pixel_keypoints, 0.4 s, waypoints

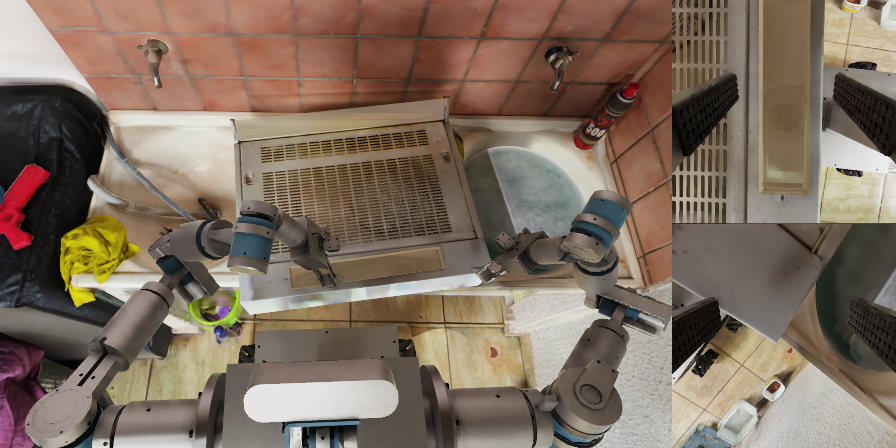R 369 80 1015, -6 12 99, 75 -65 12, 92. L 5 93 964, 35 31 88, 15 91 -38, 74. Camera 1133, 1 -39 -92

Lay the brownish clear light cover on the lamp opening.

done
